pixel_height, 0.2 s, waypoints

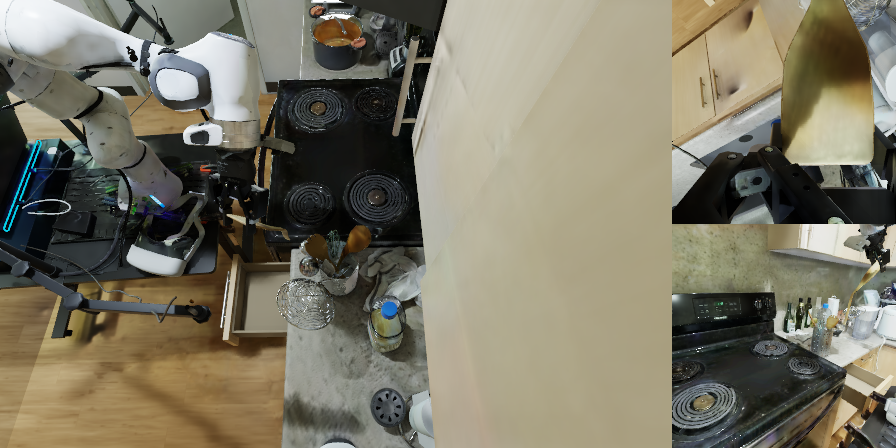R -206 664 324, -8 78 -62, 84 -28 -46, 61. Camera 1117, -1 90 44, 100 1 0

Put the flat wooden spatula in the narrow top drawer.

R228232416501516499460
